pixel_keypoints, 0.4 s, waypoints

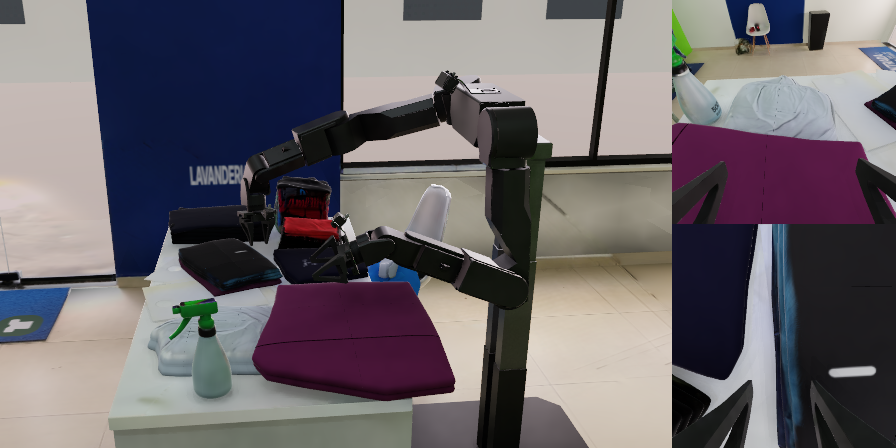R -229 50 2155, 5 99 14, -88 11 -46, 44. L -46 100 1700, -94 35 4, -9 -34 94, 99. Camera 853, 0 -94 -34

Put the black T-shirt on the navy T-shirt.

R422468502436525503413530501 L528538501479551501482581501
